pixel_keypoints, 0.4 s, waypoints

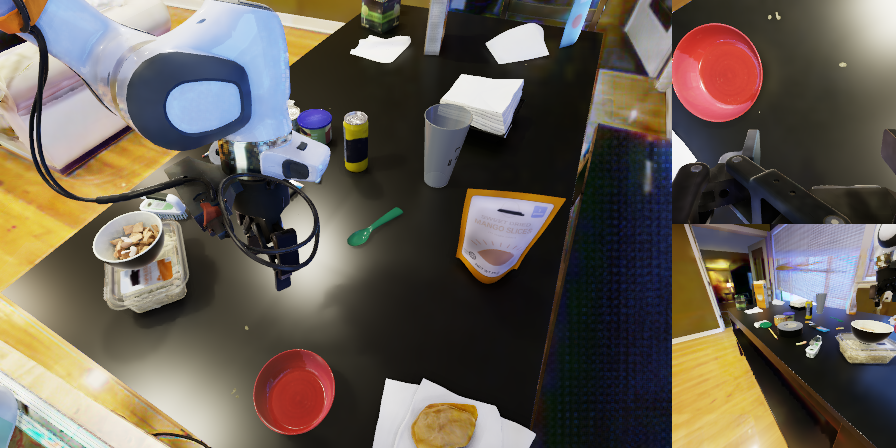R -100 69 560, -2 84 55, -55 -46 69, 88. Camera 614, -5 -67 -74

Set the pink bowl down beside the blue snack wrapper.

R443577499462712489438634503
